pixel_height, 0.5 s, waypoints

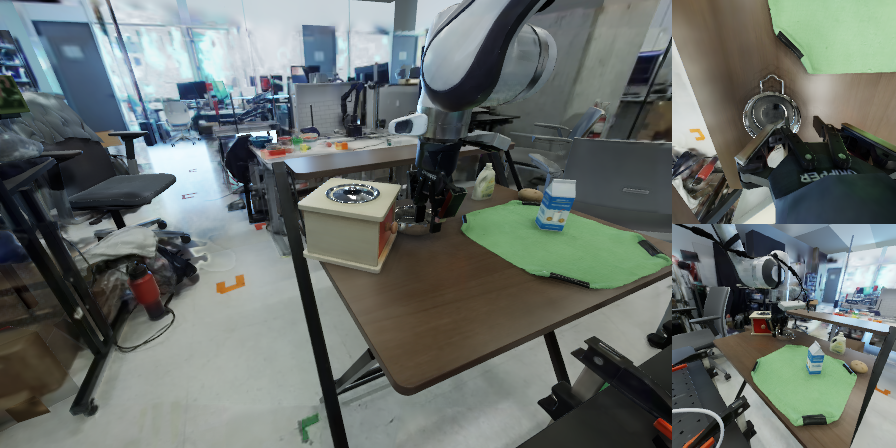R 178 254 491, -1 100 -1, 35 0 -94, 48. Camera 288, -1 46 89, 100 3 0

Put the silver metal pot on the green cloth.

R425227021501500499501
